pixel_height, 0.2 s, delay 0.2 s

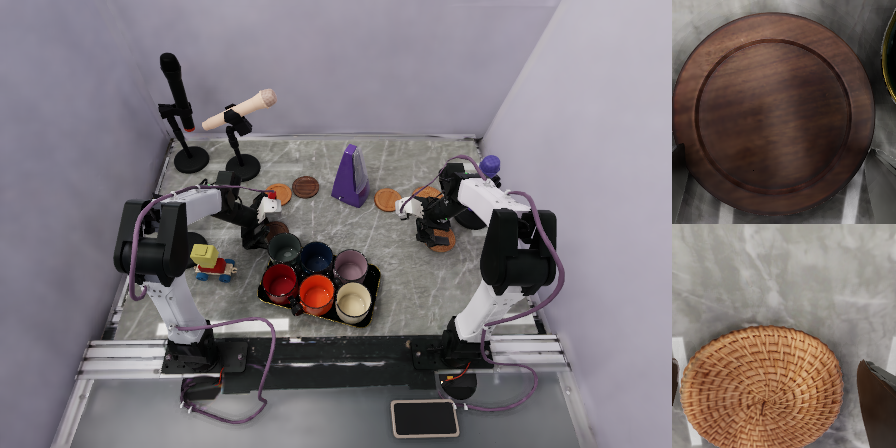R 288 809 466, -34 94 7, -2 -8 100, 88. L -186 837 468, 69 72 7, 16 -5 -99, 85. Camera 858, 2 86 51, 100 -2 0

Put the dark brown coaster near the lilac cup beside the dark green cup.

R427230049500500500501 L268231019503500498484
